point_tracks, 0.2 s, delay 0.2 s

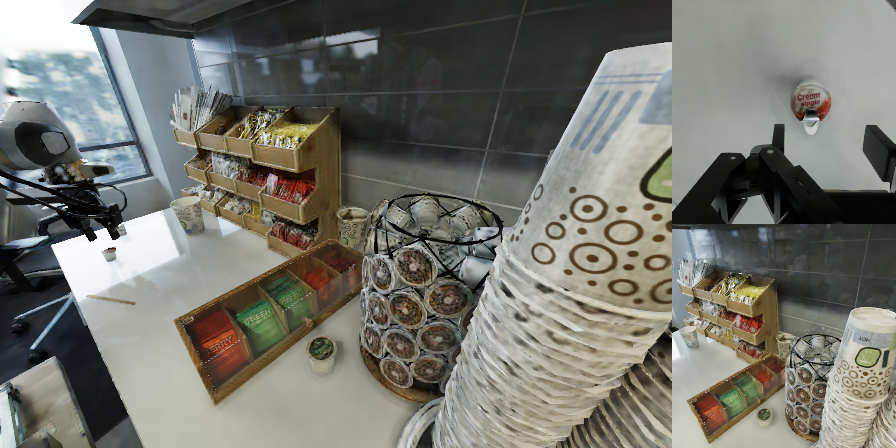R -662 38 700, 4 88 47, -100 6 -2, 60. Camera 414, -2 -88 -47
0: (82.0, 198.1, 0.644)
1: (118.3, 236.5, 0.701)
2: (89.7, 238.1, 0.699)

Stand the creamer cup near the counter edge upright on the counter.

0: (78.5, 198.9, 0.632)
1: (115.5, 237.9, 0.689)
2: (86.0, 239.6, 0.686)
